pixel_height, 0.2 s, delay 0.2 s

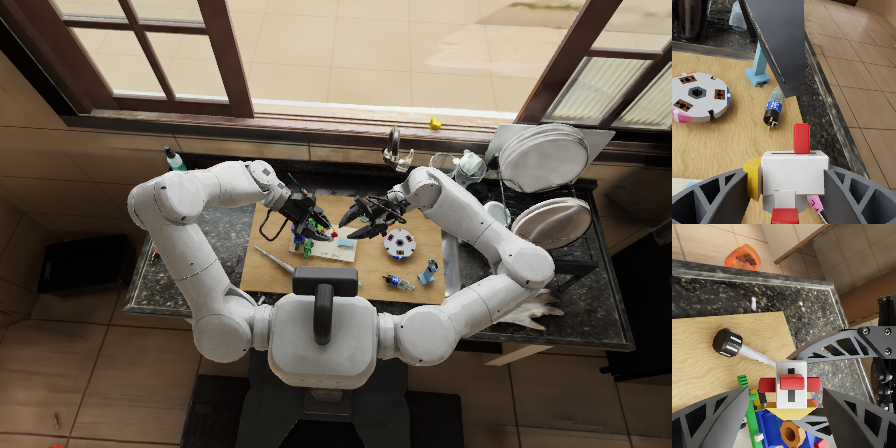R 41 971 499, -81 53 -26, -59 -72 37, 42. L -12 999 498, 77 54 -34, -21 -28 -94, 42. Camera 1209, 1 88 47, 100 -1 0

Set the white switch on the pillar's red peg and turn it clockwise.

R346229239500500500501 L330233212499499499458
